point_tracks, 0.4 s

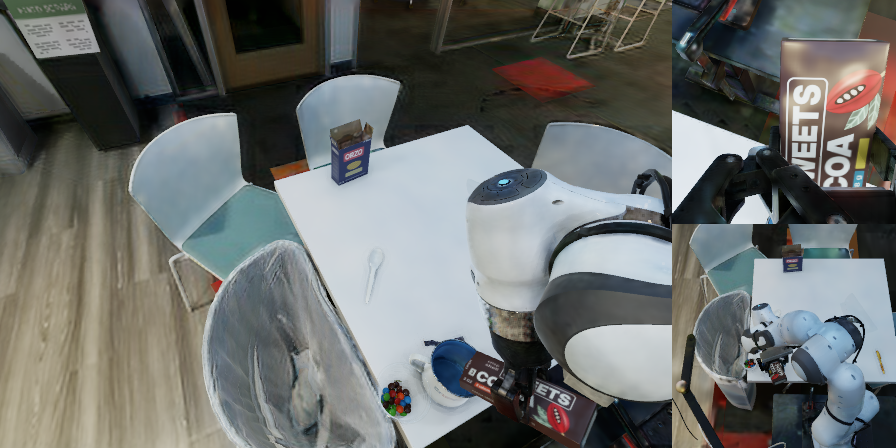R 280 249 467, 34 83 43, -70 54 -48, 64. Camera 672, 2 -65 -76
0: (523.2, 340.7, 0.414)
1: (542.5, 375.2, 0.487)
2: (518.5, 421.5, 0.447)

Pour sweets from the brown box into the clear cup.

0: (514.9, 294.3, 0.448)
1: (522.0, 339.2, 0.518)
2: (510.1, 359.3, 0.497)
